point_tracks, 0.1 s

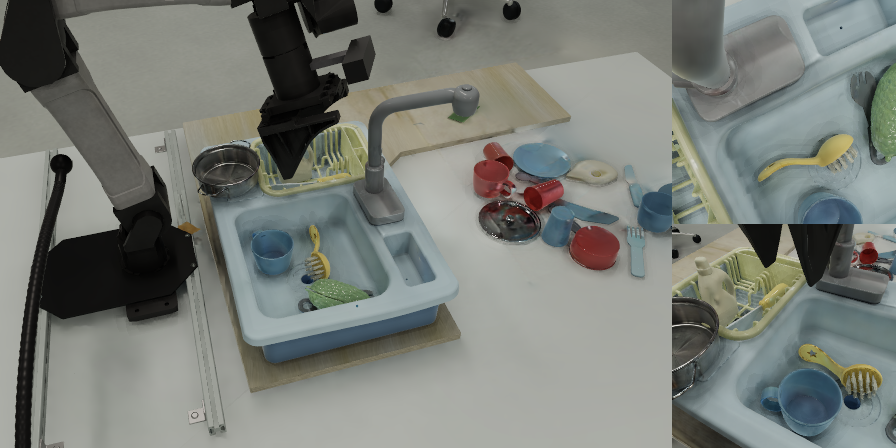R -61 -85 854, 30 82 49, -14 54 -83, 58. Camera 701, 0 -73 -68
0: (257.9, 76.1, 0.795)
1: (295.6, 147.1, 0.886)
2: (284.0, 174.0, 0.822)

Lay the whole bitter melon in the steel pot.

0: (261.1, 102.2, 0.784)
1: (301.8, 175.9, 0.867)
2: (284.5, 202.2, 0.801)
